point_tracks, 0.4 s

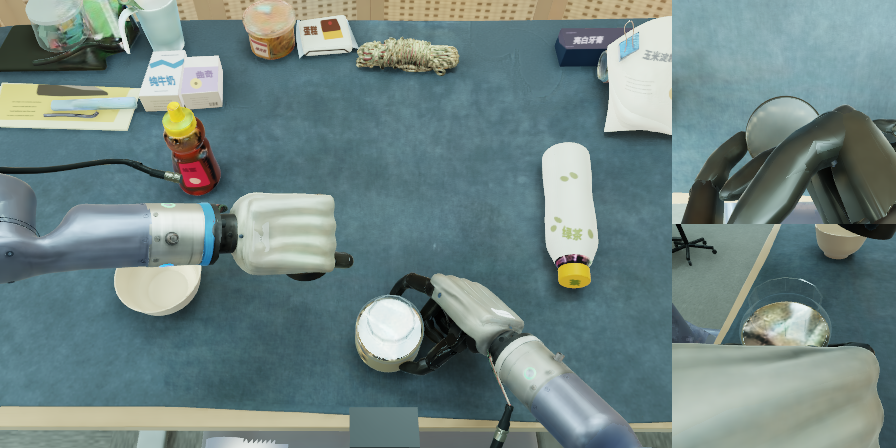R 82 135 694, -84 38 39, -13 -84 53, 78, tips -17 79 135, -23 144 143, -35 75 101, -46 77 80, -64 76 77. L -38 37 655, 7 34 94, 100 -4 -6, 59, tips 4 84 132, 18 135 147, 28 73 100, 37 82 77, 52 86 66. Camera 706, -4 -52 -85
0: (494.5, 301.9, 0.647)
1: (410.1, 371.9, 0.668)
2: (395.1, 297.0, 0.720)
3: (-0.017, 0.079, 0.135)
4: (-0.023, 0.144, 0.143)
5: (-0.035, 0.075, 0.101)
6: (-0.046, 0.077, 0.080)
7: (-0.064, 0.076, 0.077)
10: (288.4, 220.6, 0.542)
11: (337.4, 255.0, 0.653)
12: (269.8, 257.2, 0.657)
13: (0.004, 0.084, 0.132)
14: (0.018, 0.135, 0.147)
15: (0.028, 0.073, 0.100)
16: (0.037, 0.082, 0.077)
17: (0.052, 0.086, 0.066)

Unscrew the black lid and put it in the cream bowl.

0: (494.6, 301.5, 0.647)
1: (406.6, 353.4, 0.680)
2: (398.4, 312.9, 0.708)
10: (191.9, 181.0, 0.589)
11: (231.8, 232.8, 0.694)
12: (203.4, 236.8, 0.693)
